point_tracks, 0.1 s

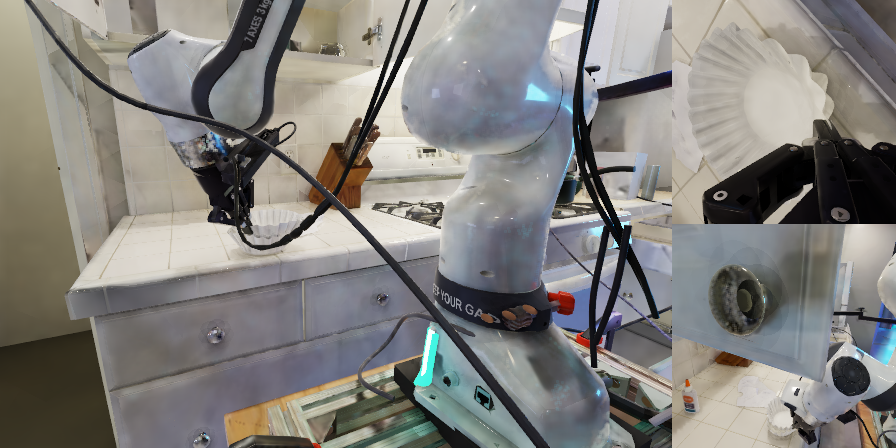R -176 8 672, 22 73 65, -31 68 -66, 1. Camera 234, 0 -97 -24
0: (221.2, 178.7, 0.594)
1: (250.1, 224.4, 0.679)
2: (245.0, 231.7, 0.665)

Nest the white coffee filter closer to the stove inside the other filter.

0: (222.1, 178.1, 0.593)
1: (255.4, 217.3, 0.692)
2: (240.7, 238.5, 0.651)
